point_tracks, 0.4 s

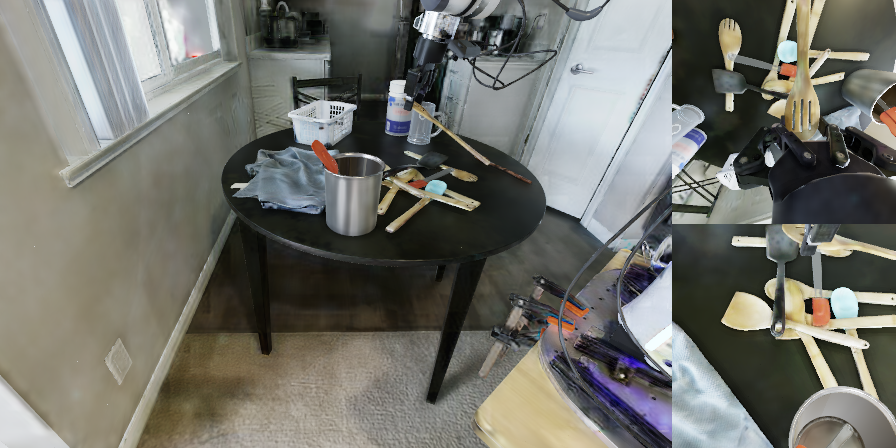R 210 -325 891, -18 79 59, -58 40 -71, 58. Camera 456, 2 -83 -55
0: (427.9, 57.8, 0.820)
1: (418.3, 103.4, 0.919)
2: (406.6, 107.6, 0.863)

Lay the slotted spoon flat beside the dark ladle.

0: (434.6, 68.4, 0.870)
1: (425.2, 112.1, 0.953)
2: (419.4, 114.4, 0.928)
